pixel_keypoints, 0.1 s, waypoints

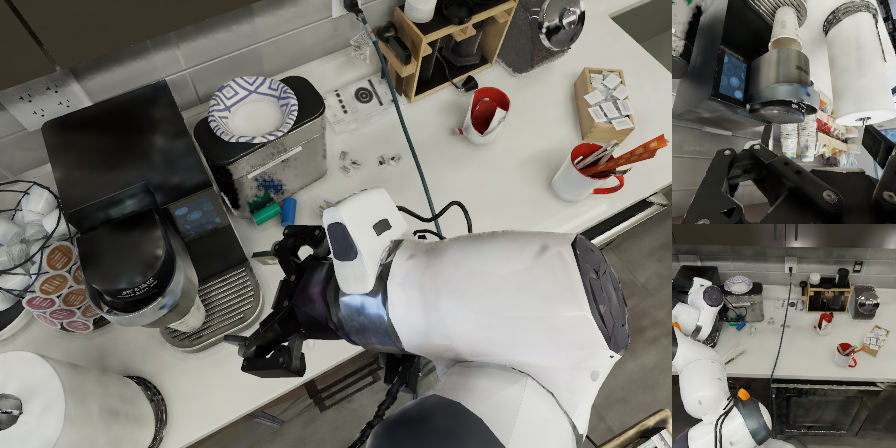R -98 79 495, -74 11 66, -23 88 -41, 88. Camera 902, 0 -43 -90

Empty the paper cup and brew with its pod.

R491607500424547498395682500
